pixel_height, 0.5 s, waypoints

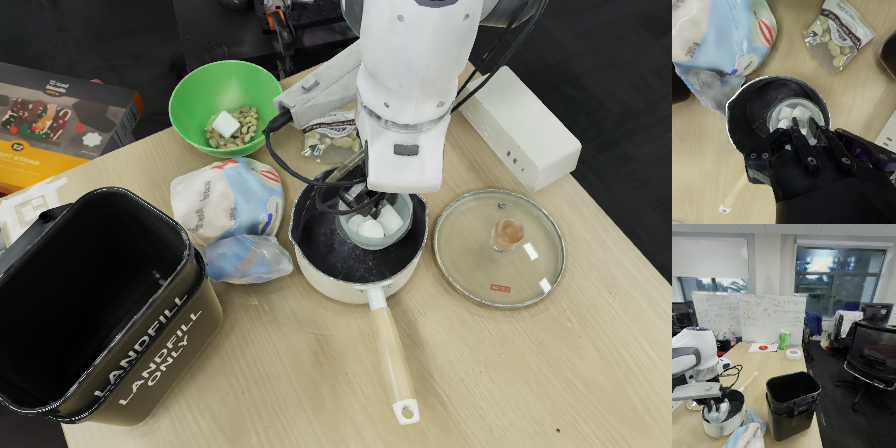R 57 565 315, -3 100 2, 73 1 68, 27. Camera 632, 0 89 45, 100 0 0

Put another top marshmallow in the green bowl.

R385212060498498497492
